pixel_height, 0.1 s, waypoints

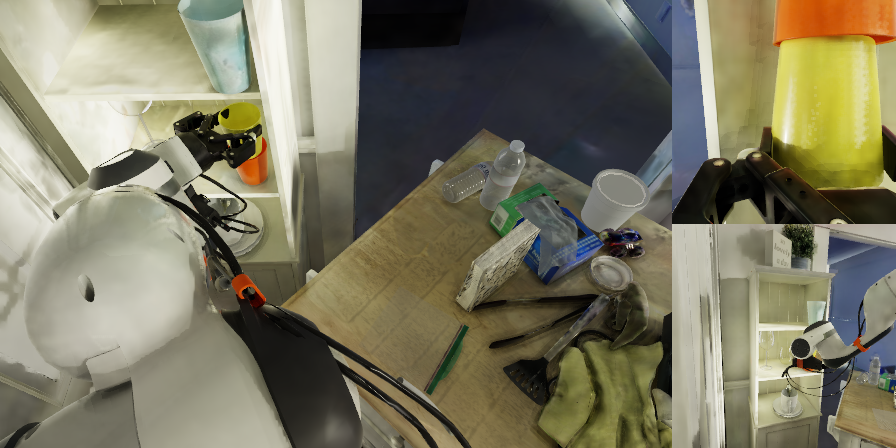R -169 521 613, 55 16 82, -83 -1 56, 74. Camera 922, 0 81 59, 100 0 0

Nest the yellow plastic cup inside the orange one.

R247133367499501501481
